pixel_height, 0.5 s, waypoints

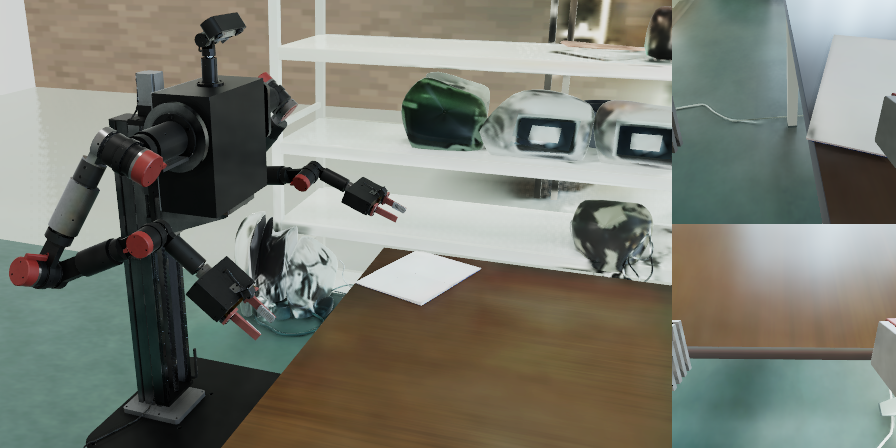R -158 748 1427, 74 63 -24, -32 1 -95, 70. L 184 746 2137, 86 37 -36, -39 3 -92, 70. Camera 849, 0 34 94, 100 0 0

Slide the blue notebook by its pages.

R262324100500500500500 L380233072497558499500
